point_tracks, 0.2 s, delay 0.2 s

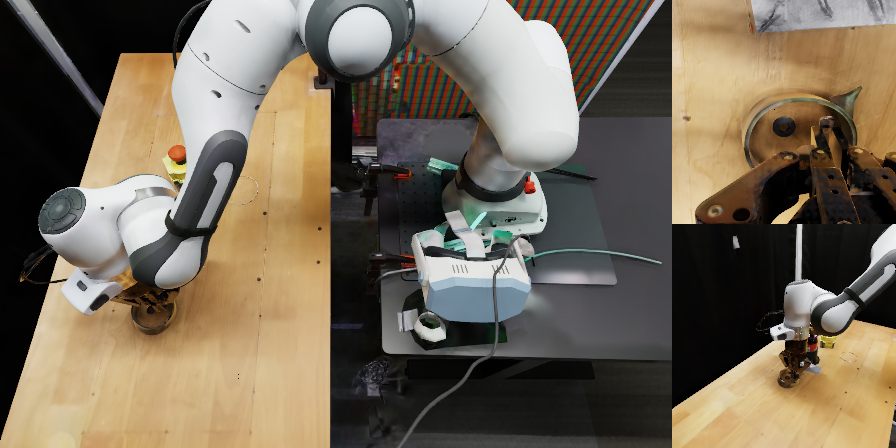R -349 160 856, 3 53 85, 99 -10 3, 9. Camera 865, 0 -45 -89
0: (135.1, 279.2, 0.754)
1: (153.2, 305.2, 0.856)
2: (167.9, 303.6, 0.857)

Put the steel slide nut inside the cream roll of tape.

0: (134.9, 283.8, 0.759)
1: (154.1, 308.9, 0.861)
2: (164.3, 307.8, 0.862)
